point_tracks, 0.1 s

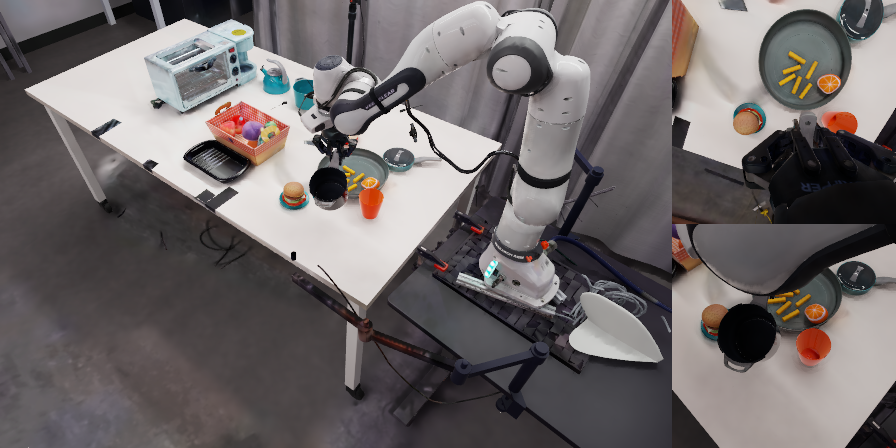R 1 -196 1381, 5 59 81, 97 17 -19, 24. Camera 1056, 0 -68 -73
0: (334.1, 130.8, 1.284)
1: (329.4, 159.2, 1.385)
2: (343.4, 161.2, 1.377)

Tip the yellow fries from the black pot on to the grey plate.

0: (334.8, 140.2, 1.331)
1: (331.3, 172.2, 1.416)
2: (337.5, 173.2, 1.413)
